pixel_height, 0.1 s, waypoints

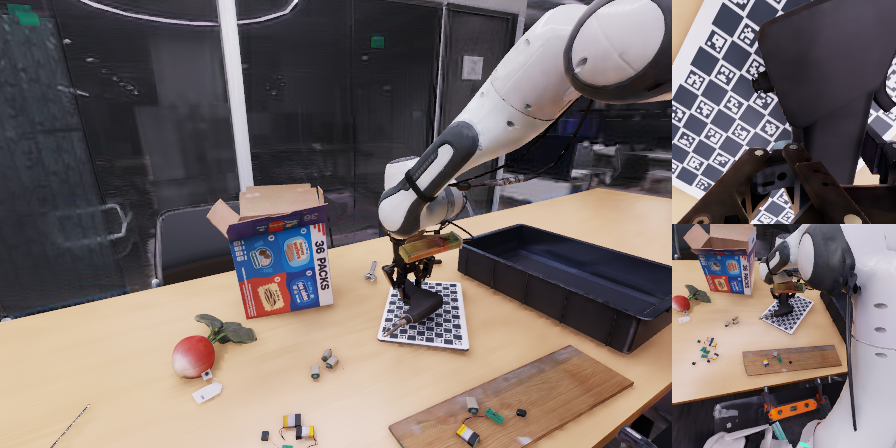R 182 445 742, 11 99 3, -94 12 -32, 44. Camera 506, -1 32 95, 100 2 0

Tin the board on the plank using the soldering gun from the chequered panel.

R407303030495499501461
